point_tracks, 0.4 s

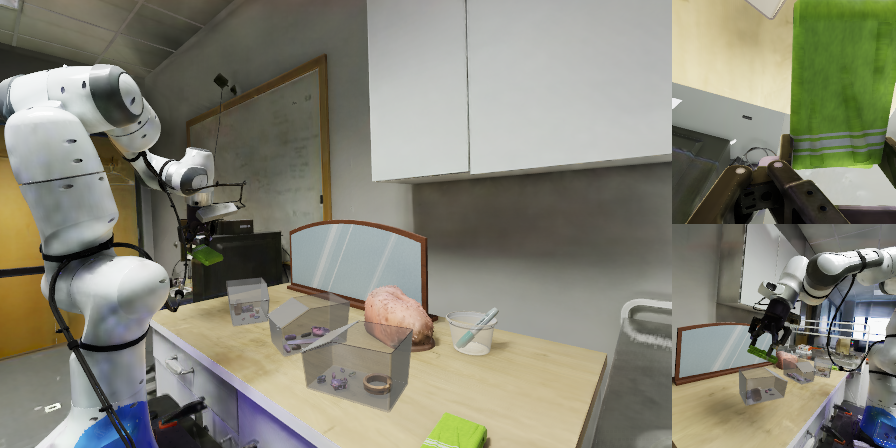R -480 84 1138, -17 91 37, -55 23 -80, 64. Camera 352, -3 -100 -4
0: (199.0, 216.4, 1.093)
1: (208.9, 244.7, 1.172)
2: (187.6, 251.6, 1.104)

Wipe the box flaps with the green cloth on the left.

0: (226.4, 228.9, 0.998)
1: (233.6, 256.0, 1.079)
2: (219.5, 257.6, 1.062)
